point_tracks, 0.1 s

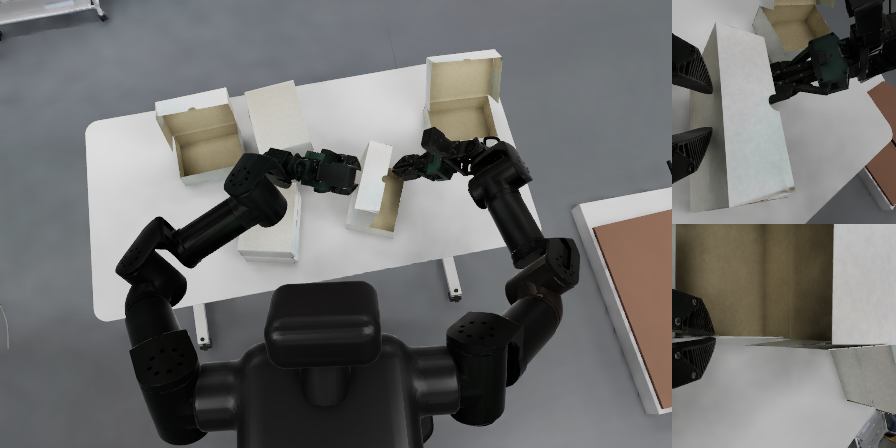R 162 -144 1373, -69 5 72, 22 -93 29, 2. L 47 -115 1241, 61 3 79, -20 97 12, 34. Camera 1320, -1 -30 -95
0: (433.7, 164.0, 1.287)
1: (395.6, 173.9, 1.369)
2: (397.2, 166.5, 1.376)
10: (324.6, 171.2, 1.146)
11: (353.4, 187.6, 1.244)
12: (357.9, 165.7, 1.238)

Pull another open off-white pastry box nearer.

0: (434.0, 164.2, 1.286)
1: (395.5, 176.2, 1.368)
2: (397.9, 164.7, 1.377)
10: (334.7, 174.0, 1.146)
11: (362.7, 190.1, 1.244)
12: (367.2, 168.3, 1.238)
